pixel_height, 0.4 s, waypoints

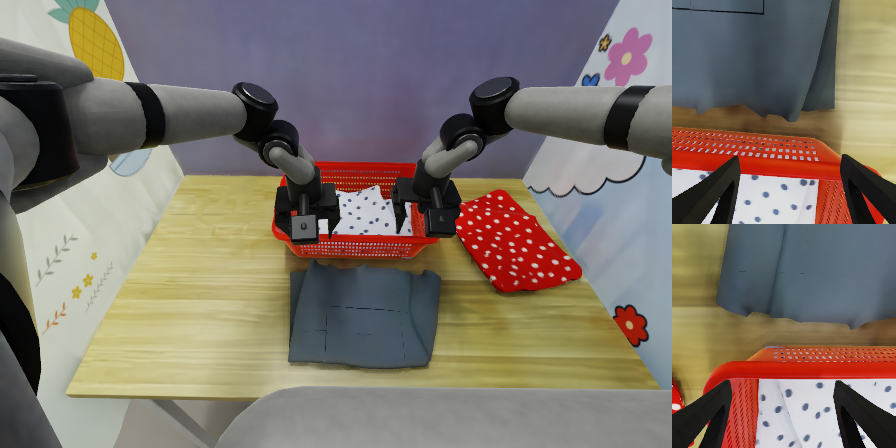R 152 452 435, -6 100 -6, -100 -6 0, 65. L -47 457 422, 5 100 -7, -100 5 -5, 65. Base. Camera 595, 0 71 70, 100 0 0

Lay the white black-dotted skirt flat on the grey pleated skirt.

R416228143500501500501 L311232137500507500501 B500500500
